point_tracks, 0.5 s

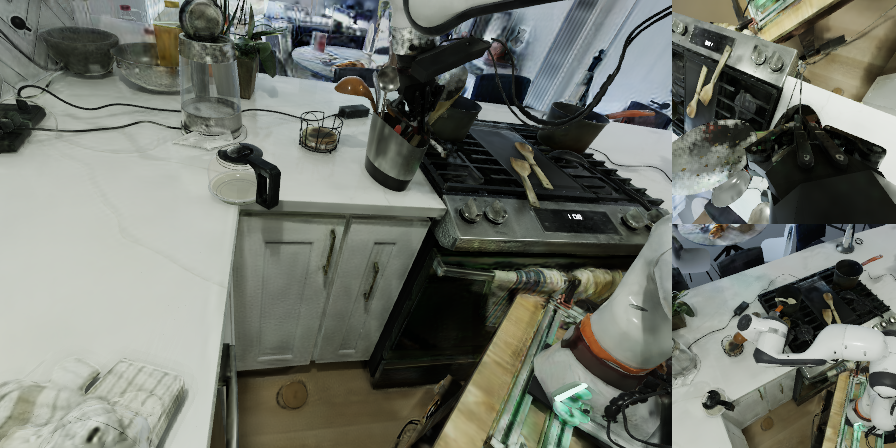R 189 -218 752, 22 72 66, -86 46 -21, 3. Camera 439, 17 -77 -62
0: (416.2, 74.4, 0.672)
1: (423.1, 126.1, 0.754)
2: (415.0, 130.0, 0.749)

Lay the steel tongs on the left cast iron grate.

0: (474.8, 109.8, 0.554)
1: (473.7, 166.7, 0.637)
2: (465.4, 170.9, 0.633)
